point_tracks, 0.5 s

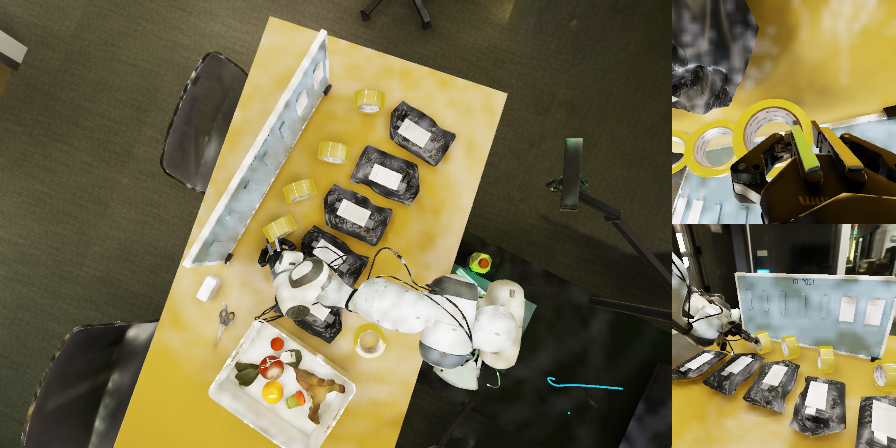R -217 55 1380, -34 -56 76, -88 48 -3, 22. Camera 1432, 0 -7 -100
0: (280.3, 262.5, 1.289)
1: (277.5, 237.3, 1.380)
2: (266.7, 243.2, 1.379)

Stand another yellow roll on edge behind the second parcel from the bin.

0: (280.2, 261.3, 1.291)
1: (275.3, 237.0, 1.381)
2: (268.9, 240.5, 1.381)
